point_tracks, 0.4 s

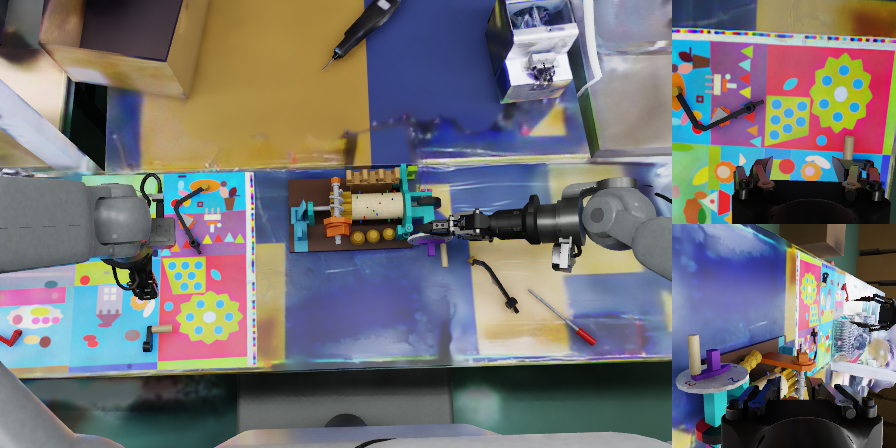R 155 10 1007, -86 6 50, -50 -17 -85, 29. L -319 88 1027, -7 31 95, 11 95 -30, 69. Camera 1135, 0 -26 -96
0: (494.5, 225.3, 0.947)
1: (430.4, 231.8, 1.028)
2: (419.9, 227.1, 0.986)
10: (138.0, 256.7, 0.913)
11: (156.1, 298.5, 1.014)
12: (155.0, 249.7, 1.040)

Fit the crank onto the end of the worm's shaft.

0: (493.9, 227.3, 0.948)
1: (430.0, 234.5, 1.029)
2: (419.3, 229.6, 0.986)
10: (142.9, 292.7, 0.928)
11: (150.9, 333.6, 1.023)
12: (152.3, 284.2, 1.053)
